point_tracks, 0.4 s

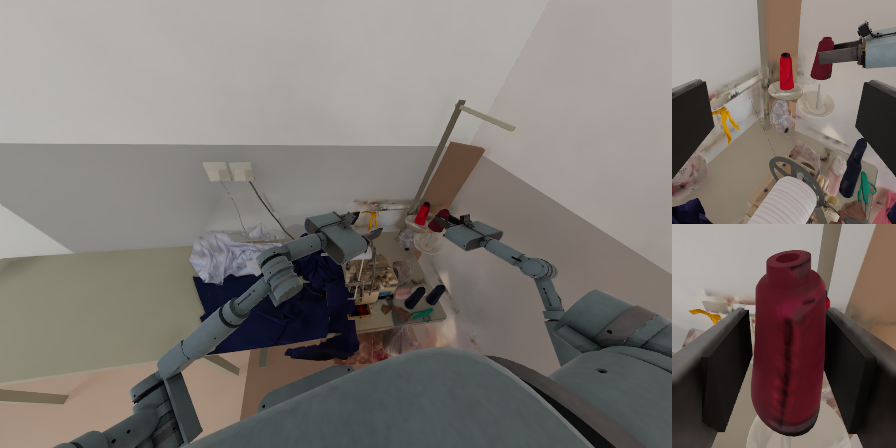R 426 -22 753, -31 -45 84, 95 -19 25, 39. L 93 0 573, 73 -22 65, 64 55 -53, 85. Base. Head -19 45. Camera 880, 6 -72 -70
0: (469.4, 233.1, 0.653)
1: (436.3, 219.8, 0.746)
2: (448.2, 217.1, 0.761)
10: (338.2, 234.2, 0.495)
11: (379.6, 234.1, 0.546)
12: (354.5, 214.9, 0.601)
base: (0.000, 0.000, 0.000)
head: (-0.331, 0.785)

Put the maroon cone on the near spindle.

0: (462.4, 241.5, 0.689)
1: (435.5, 226.9, 0.787)
2: (439.4, 226.0, 0.792)
10: (338.2, 234.2, 0.495)
11: (379.7, 234.1, 0.546)
12: (354.5, 214.9, 0.601)
head: (-0.329, 0.783)
